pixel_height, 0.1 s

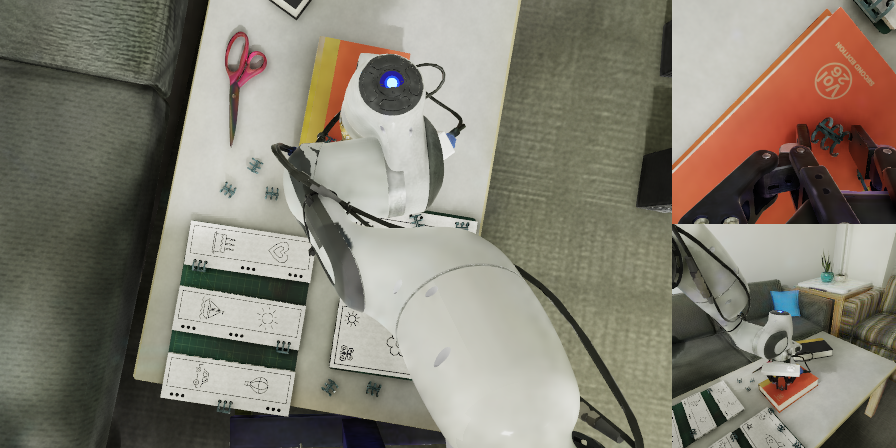R 83 906 173, 0 100 -1, -83 0 -56, 35. Camera 965, 5 100 5, 100 -5 0

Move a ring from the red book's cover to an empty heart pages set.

R359147062500500500473
